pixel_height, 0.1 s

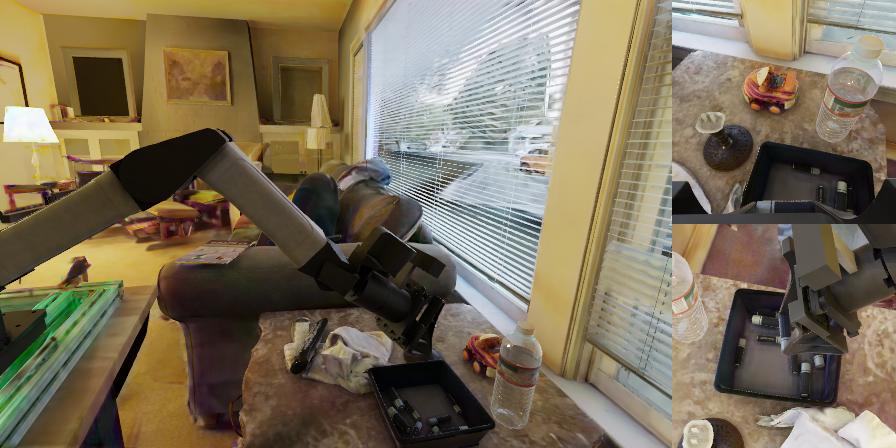R 154 360 518, 74 57 36, 43 1 -91, 48. Camera 500, 1 26 97, 100 -3 0

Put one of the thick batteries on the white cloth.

R403331173500501496496
